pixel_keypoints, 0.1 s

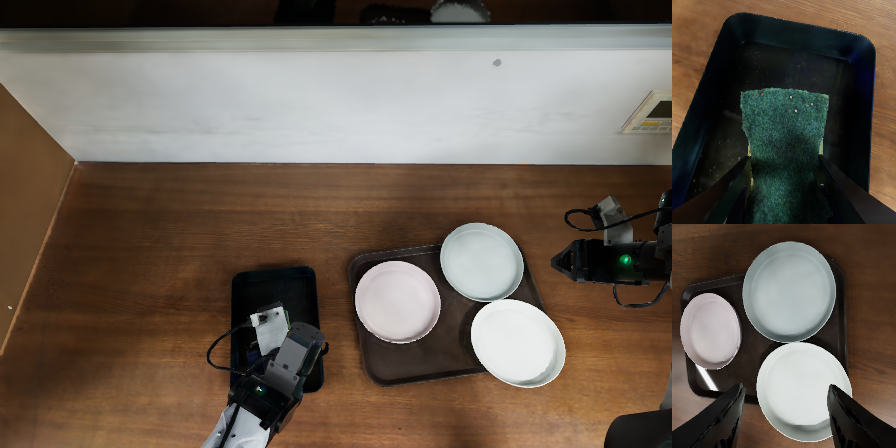R 402 70 748, -30 13 95, 95 9 29, 52. L -110 220 831, -18 -19 97, 95 -30 12, 42. Camera 933, -2 -48 -88

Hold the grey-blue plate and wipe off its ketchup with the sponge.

R805552466717546467749549473 L444720501451665500426679499
